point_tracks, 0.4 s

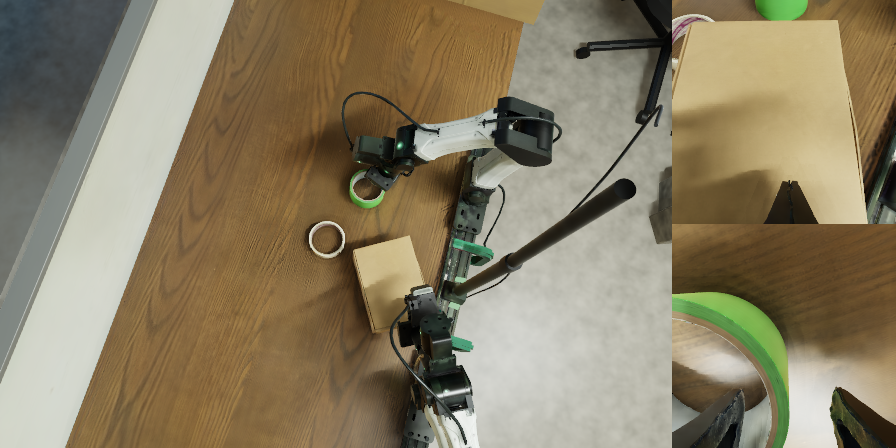R 111 -125 1351, -16 13 98, 56 -81 20, 43. L 166 175 1180, -18 -54 83, 98 -21 8, 0. Camera 1322, 0 -24 -97
0: (392.3, 163.3, 1.233)
1: (372.9, 184.6, 1.344)
2: (386.5, 164.9, 1.357)
10: (428.4, 342.2, 1.081)
11: (415.3, 302.3, 1.181)
12: (406.6, 304.2, 1.179)

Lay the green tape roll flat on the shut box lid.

0: (391.9, 164.0, 1.238)
1: (378.5, 178.5, 1.354)
2: (382.7, 172.3, 1.358)
10: (400.2, 318.7, 1.063)
11: (395.9, 280.7, 1.165)
12: (380.1, 283.1, 1.164)
